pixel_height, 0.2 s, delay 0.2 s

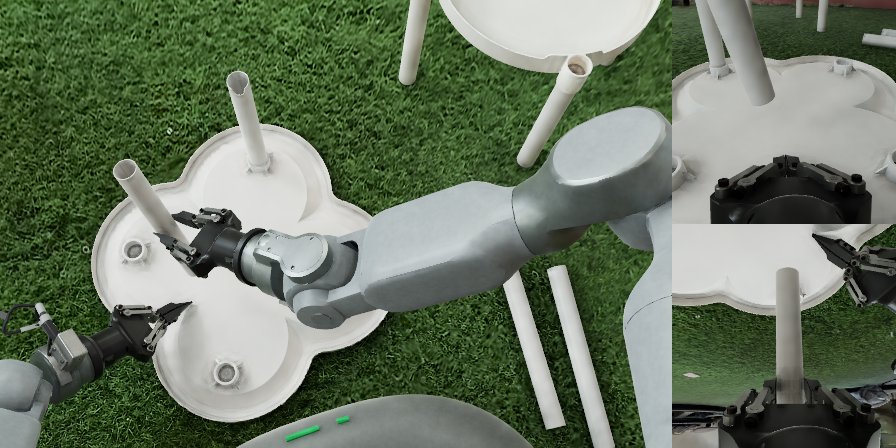R -231 1044 338, -74 54 40, -52 -8 -85, 28. L -230 1226 271, 66 53 54, 63 1 -78, 0. Camera 1248, 0 95 31, 100 0 0

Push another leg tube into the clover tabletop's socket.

R130220208512493509472 L187304022500500500500
